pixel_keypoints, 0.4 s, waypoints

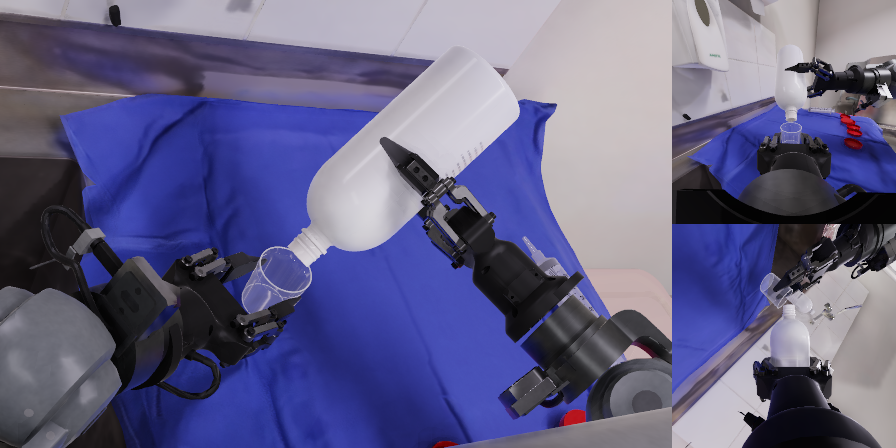R 47 -57 824, -67 -70 23, -11 -22 -97, 82. L -53 52 832, 48 -17 86, 66 71 -23, 47. Camera 702, 43 -62 -66

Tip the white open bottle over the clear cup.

R650545474561406467540384483 L357637499463625500417549499
